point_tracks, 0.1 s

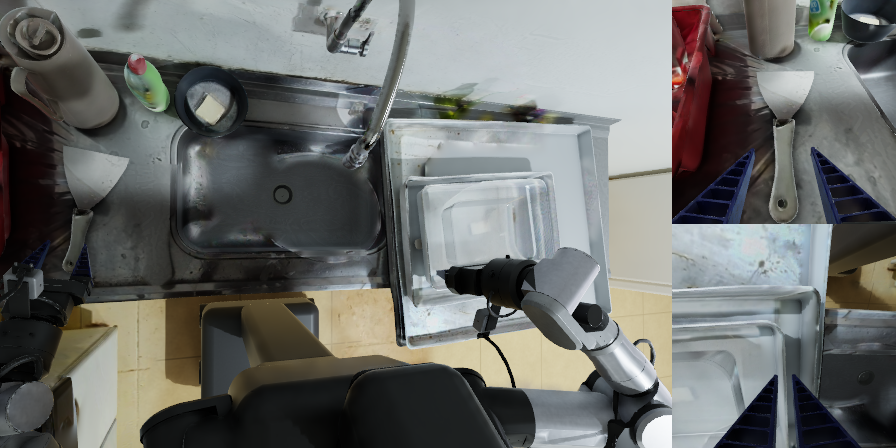R 240 110 856, -36 10 93, -93 6 -37, 16. L -502 43 708, -5 -83 55, 94 15 31, 58. Camera 897, 31 -2 -95
0: (480.9, 274.5, 0.745)
1: (449.4, 272.3, 0.863)
2: (436.1, 274.0, 0.850)
10: (41.4, 308.7, 0.642)
11: (89.6, 249.7, 0.720)
12: (41.1, 244.3, 0.696)

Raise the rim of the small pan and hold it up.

0: (482.7, 274.9, 0.745)
1: (450.9, 272.7, 0.863)
2: (437.4, 274.4, 0.849)
10: (41.1, 308.9, 0.639)
11: (89.8, 249.8, 0.718)
12: (41.1, 244.2, 0.694)
